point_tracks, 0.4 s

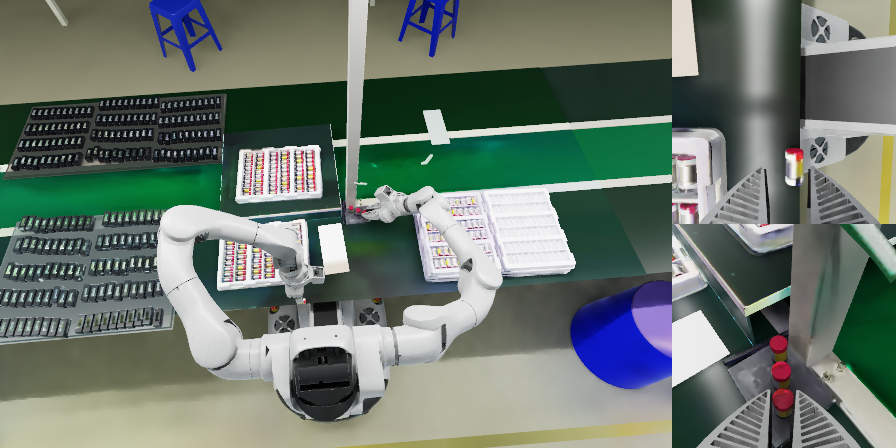R 123 -46 1571, -56 10 82, 50 -75 43, 17. L -128 256 1396, 2 49 87, 8 87 -49, 34. Camera 1393, -1 -50 -87
0: (386.2, 208.7, 1.472)
1: (364.3, 216.1, 1.563)
2: (368.6, 209.3, 1.579)
10: (296.9, 283.3, 1.292)
11: (300.6, 302.6, 1.383)
12: (300.0, 288.1, 1.410)

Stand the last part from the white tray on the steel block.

0: (386.2, 209.3, 1.473)
1: (363.6, 218.2, 1.562)
2: (369.6, 208.5, 1.584)
10: (296.6, 286.9, 1.301)
11: (300.4, 306.1, 1.392)
12: (299.8, 291.1, 1.420)
